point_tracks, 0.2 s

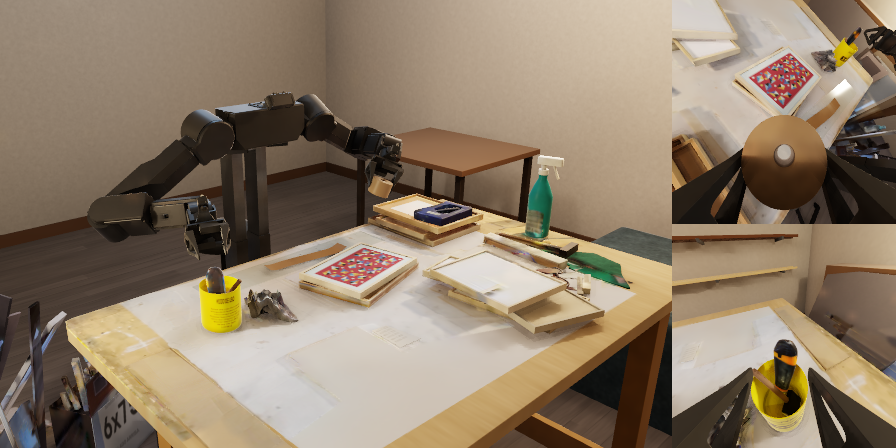R -304 71 1608, 31 57 -76, -95 17 -26, 62. L 143 -120 2107, -22 85 -48, -94 -32 -13, 68. Camera 806, 0 -94 -34
0: (204.4, 225.0, 1.700)
1: (228.8, 249.8, 1.619)
2: (195.3, 255.9, 1.598)
10: (387.5, 156.9, 2.165)
11: (367.8, 182.3, 2.102)
12: (393.2, 191.3, 2.113)

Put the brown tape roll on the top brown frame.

0: (204.5, 225.0, 1.700)
1: (229.2, 249.8, 1.620)
2: (194.9, 256.1, 1.598)
10: (391.0, 157.4, 2.189)
11: (379.3, 185.2, 2.127)
12: (392.8, 189.5, 2.136)
